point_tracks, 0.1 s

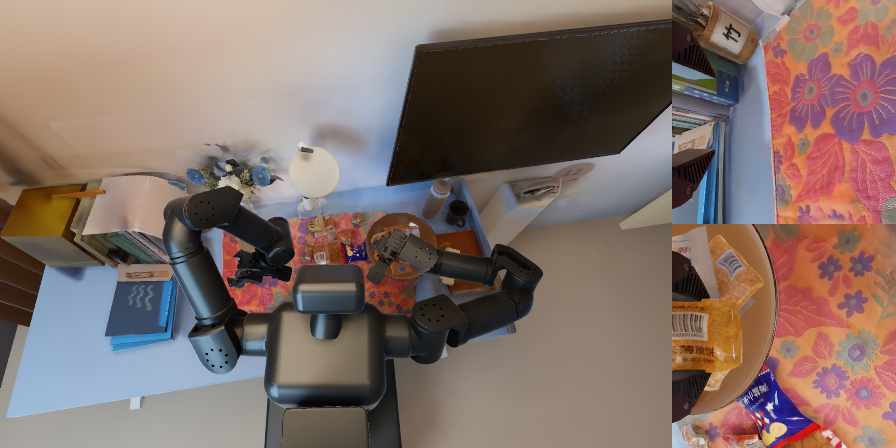R 184 102 1270, 10 16 98, -85 -51 17, 58. L -346 151 1175, -62 6 78, -22 94 -25, 67. Camera 1282, -1 -47 -88
0: (387.7, 248.9, 1.152)
1: (395.4, 257.3, 1.264)
2: (377.0, 246.3, 1.277)
10: (249.1, 269.7, 1.081)
11: (230.4, 281.0, 1.164)
12: (237.8, 256.0, 1.186)

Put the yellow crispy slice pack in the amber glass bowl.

0: (387.3, 250.1, 1.162)
1: (394.5, 258.2, 1.274)
2: (377.1, 247.7, 1.286)
10: (249.2, 269.8, 1.081)
11: (230.3, 281.2, 1.164)
12: (237.9, 255.8, 1.186)
